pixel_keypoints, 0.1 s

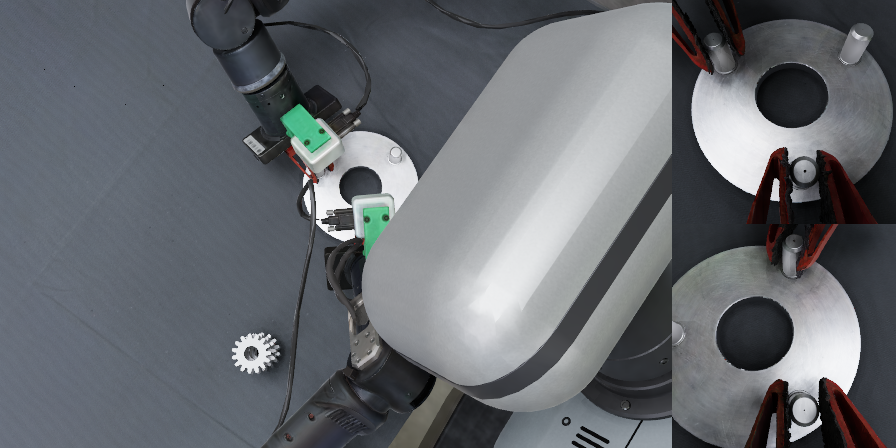R -21 -66 959, 42 66 63, -79 61 -12, 14. L 39 5 948, -5 -56 82, 100 -8 1, 14. Camera 958, 0 -20 -98

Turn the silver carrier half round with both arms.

R435300499507391502457447496 L544606502565503502501512501
